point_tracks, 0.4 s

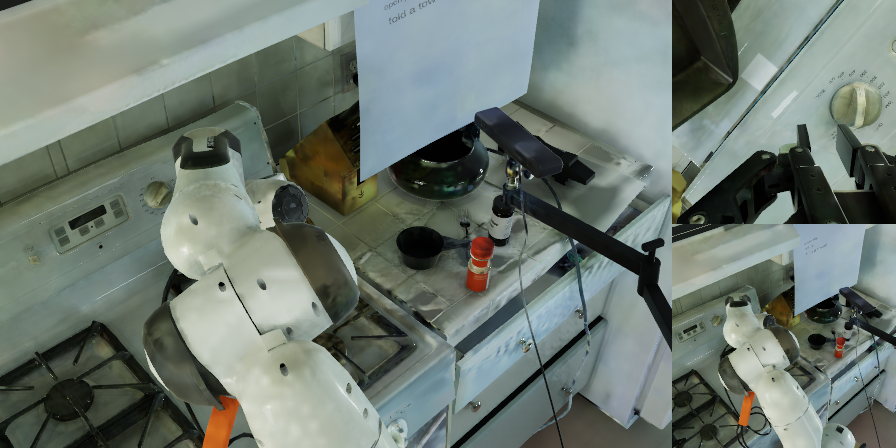R -247 -29 1393, -54 -2 84, -77 -38 -50, 27. Camera 1095, -1 -75 -66
0: (228.4, 208.0, 1.292)
1: (211.8, 213.2, 1.405)
2: (189.6, 203.1, 1.381)

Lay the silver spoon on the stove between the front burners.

0: (234.5, 198.6, 1.279)
1: (231.2, 220.0, 1.395)
2: (205.2, 209.7, 1.381)
